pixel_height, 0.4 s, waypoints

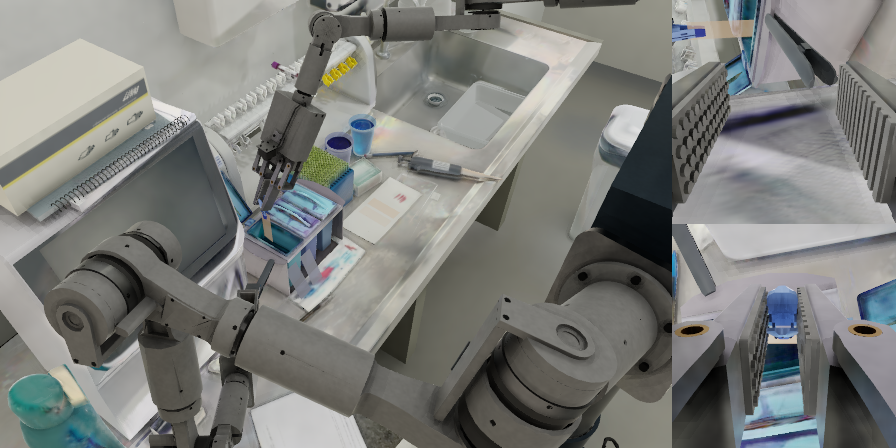R -136 755 761, -37 85 -38, -71 0 71, 12. L -144 817 572, -1 34 94, 0 94 -34, 45. Camera 961, 0 73 68, 100 0 0

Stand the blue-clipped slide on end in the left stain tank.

R266214166500500499496 L254302145500500500502
